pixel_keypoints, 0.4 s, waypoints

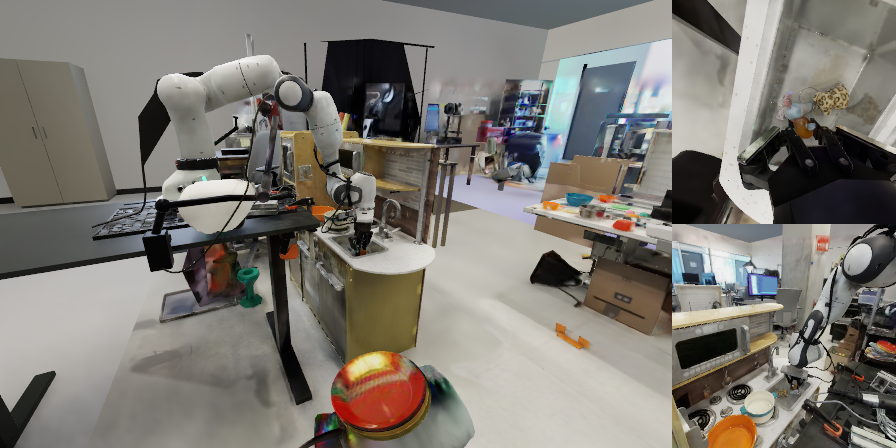R 106 126 1209, -3 93 36, 72 -23 66, 34. Camera 567, 0 -94 -34

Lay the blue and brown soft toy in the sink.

R527509504524549512527547493
